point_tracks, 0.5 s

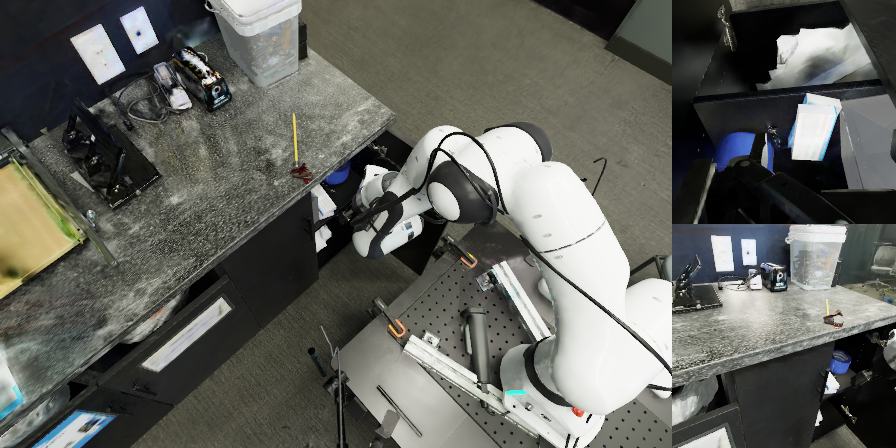R 52 -46 1332, -24 13 96, -78 56 -28, 89. Camera 1334, 0 -46 -89
0: (364.8, 202.2, 1.216)
1: (366.3, 199.6, 1.347)
2: (339.1, 219.0, 1.317)

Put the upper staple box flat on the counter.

0: (364.7, 207.6, 1.241)
1: (365.1, 203.7, 1.372)
2: (338.3, 222.5, 1.341)
